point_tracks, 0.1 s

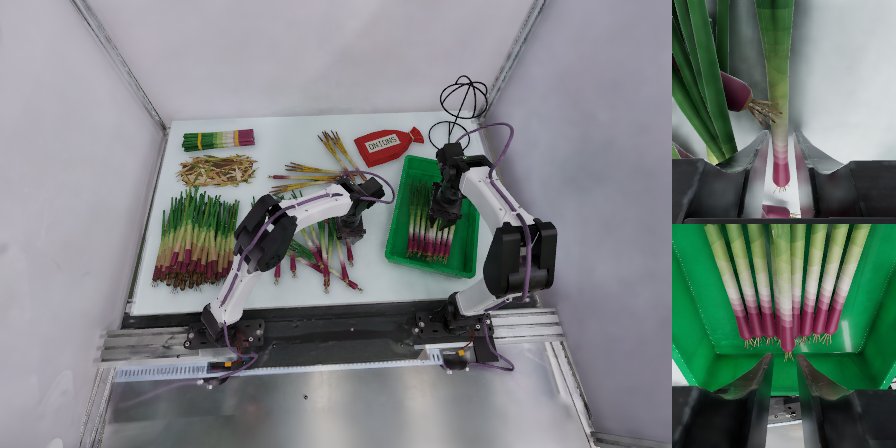R 281 -1 961, 4 34 94, 97 22 -12, 20. L 37 48 1040, -3 31 95, 99 -9 6, 22. Camera 963, -1 -45 -89
0: (448.5, 206.6, 0.848)
1: (429.9, 222.0, 0.963)
2: (444.2, 225.1, 0.959)
10: (351.3, 227.8, 0.926)
11: (355.2, 239.1, 1.041)
12: (341.5, 240.5, 1.039)

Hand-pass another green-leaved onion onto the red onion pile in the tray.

0: (448.5, 206.6, 0.848)
1: (430.0, 222.0, 0.963)
2: (444.2, 225.1, 0.959)
10: (351.7, 228.0, 0.927)
11: (354.1, 239.0, 1.042)
12: (343.7, 240.2, 1.040)
